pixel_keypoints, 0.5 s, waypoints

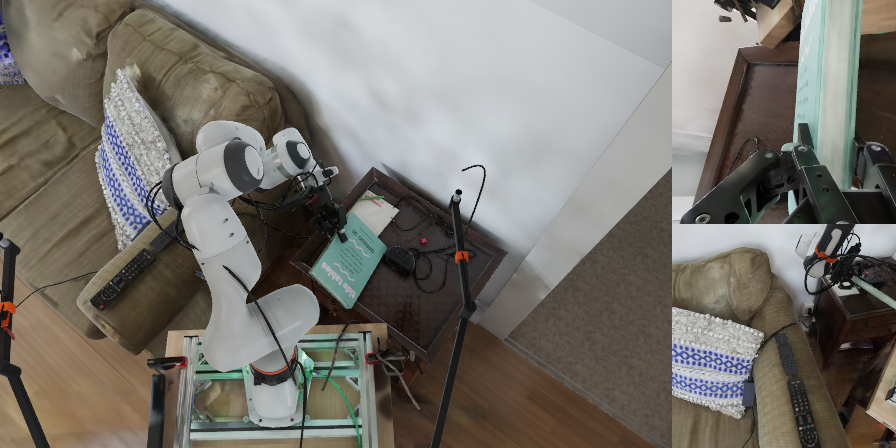R 11 45 1644, 46 88 9, -61 25 75, 28. Camera 1596, -1 -45 -89

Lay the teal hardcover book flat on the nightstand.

R484471508511521503496529516
